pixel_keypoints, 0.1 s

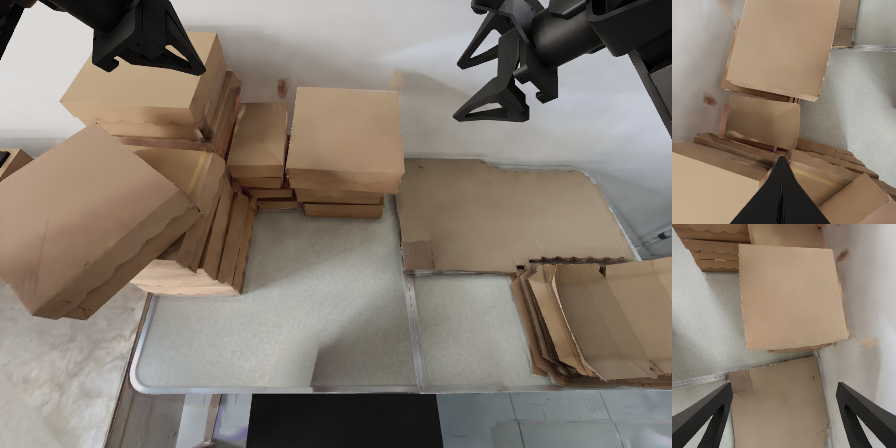R 167 -176 386, -53 12 84, 16 -96 24, 79. L -172 -191 362, 43 17 89, 17 95 -26, 0. Base. Camera 692, 0 -50 -86

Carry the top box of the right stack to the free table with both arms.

R740202499627348498631248501 L241139499360276499359256499 B509497500
